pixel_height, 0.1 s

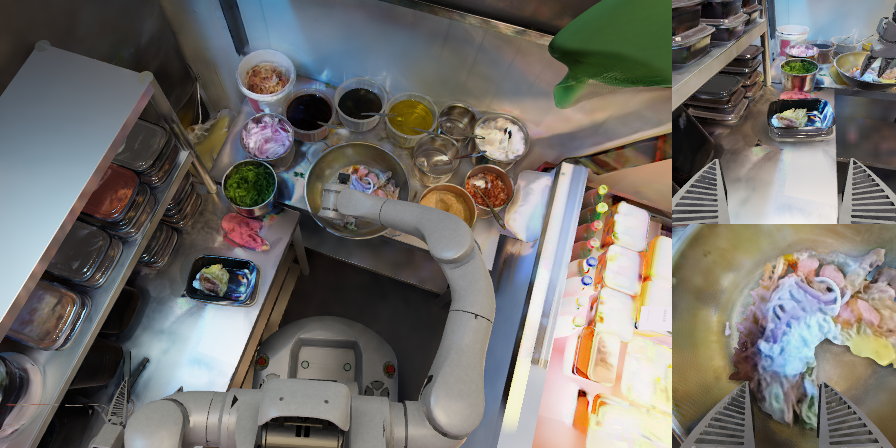R 16 1330 531, 6 95 30, 98 0 -20, 65. L -431 1129 7, 11 57 82, 99 0 -14, 119. Camera 1407, 0 94 34, 100 0 0

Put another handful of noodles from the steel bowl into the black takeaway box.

R343210074500502500501 L153388278
